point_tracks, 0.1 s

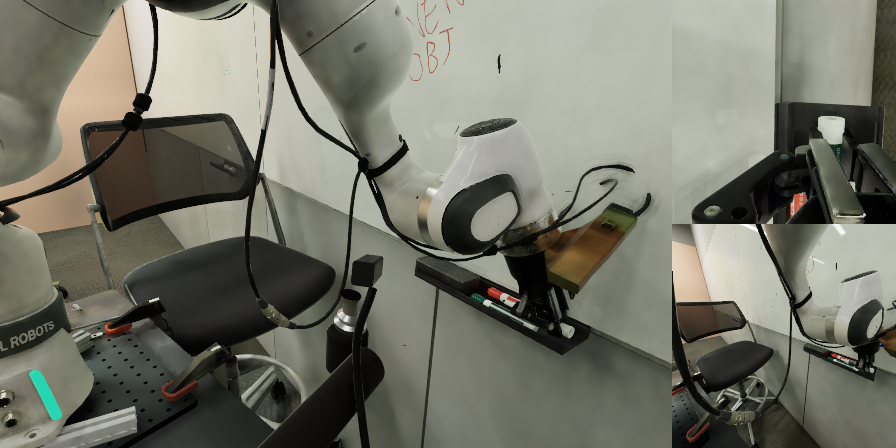R 346 158 619, 46 81 37, -75 57 -33, 18. Camera 395, 0 -94 -35
0: (537.0, 265.8, 0.575)
1: (564.9, 317.4, 0.625)
2: (551.2, 333.3, 0.612)

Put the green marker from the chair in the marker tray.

0: (537.0, 265.8, 0.575)
1: (567.5, 314.4, 0.627)
2: (548.5, 336.4, 0.610)
